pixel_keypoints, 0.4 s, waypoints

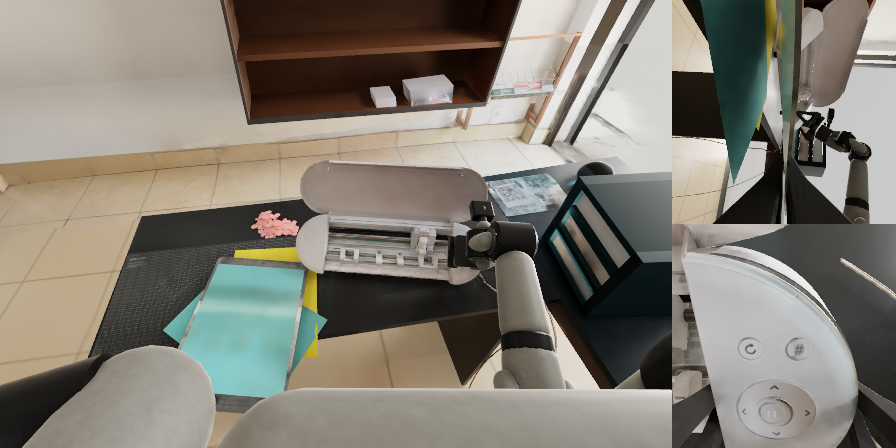R 304 75 769, 7 19 98, 99 8 -9, 69. L -216 308 573, 56 -55 63, 3 -74 -67, 2. Base. Camera 687, -1 -69 -73

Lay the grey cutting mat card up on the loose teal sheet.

R656534499620541499653545500 L313863500375762503377768497 B500500501
